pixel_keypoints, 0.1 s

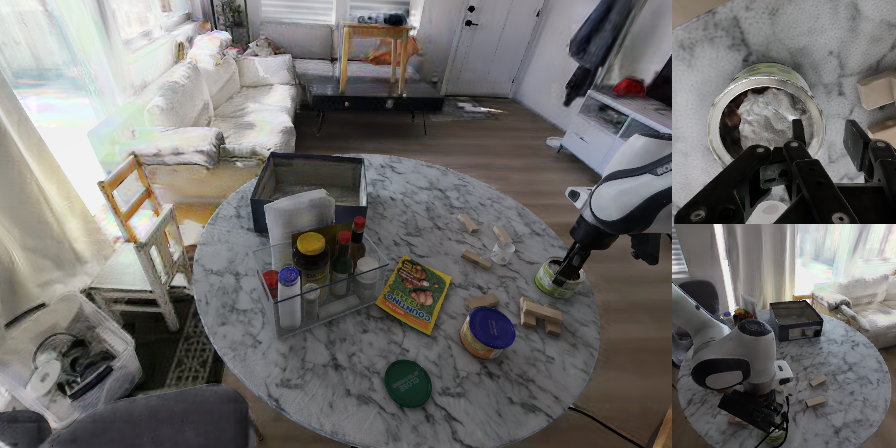R 520 122 753, -7 78 62, -67 43 -61, 35. Camera 604, 6 -78 -63

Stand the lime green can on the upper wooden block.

R751521505726568508720590503
